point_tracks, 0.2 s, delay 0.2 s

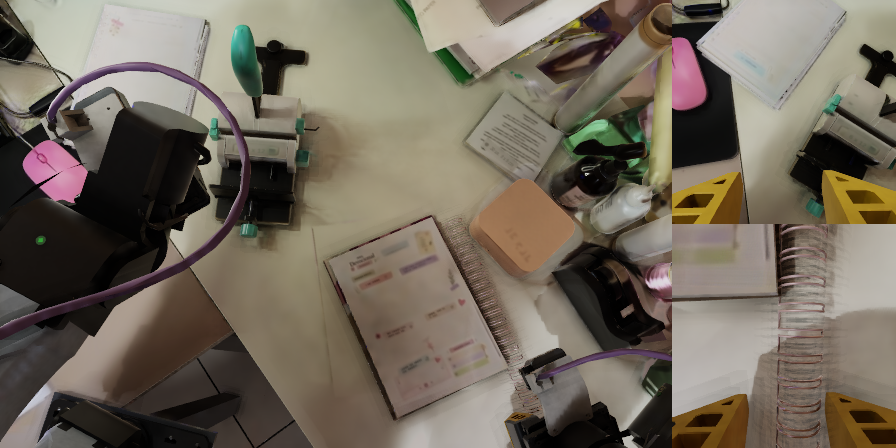R 243 230 706, -18 -9 98, 92 -37 14, 37. L -191 -52 602, -19 -37 91, 88 -47 0, 38. Camera 758, 0 -23 -97
0: (596.9, 460.8, 0.589)
1: (515.0, 422.4, 0.702)
2: (556.0, 402.8, 0.710)
10: (139.1, 214.1, 0.493)
11: (177.1, 160.3, 0.602)
12: (128.0, 186.9, 0.603)

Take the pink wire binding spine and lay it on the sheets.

0: (594.1, 455.8, 0.597)
1: (514.9, 417.4, 0.712)
2: (556.0, 398.1, 0.718)
10: (129.0, 226.6, 0.475)
11: (170.5, 169.7, 0.584)
12: (112.9, 188.0, 0.579)
